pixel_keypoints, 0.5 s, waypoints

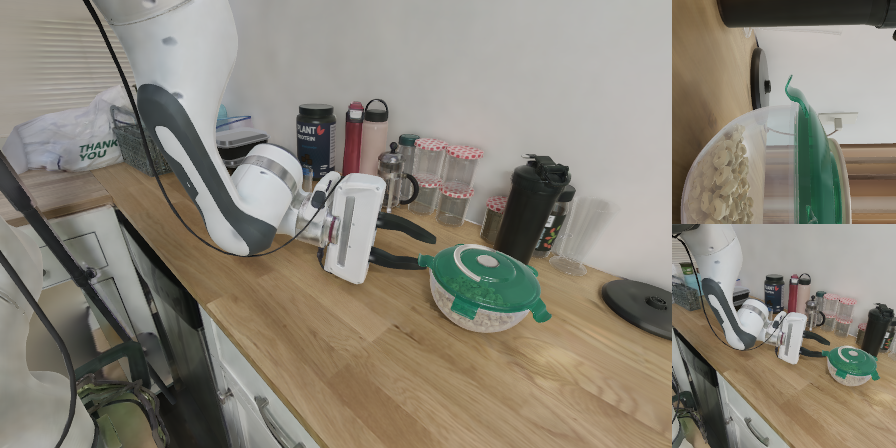R 144 45 516, 93 27 -24, 11 -85 -51, 43. Camera 394, 3 -87 -49

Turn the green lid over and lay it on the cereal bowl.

R488457481543528511560481502
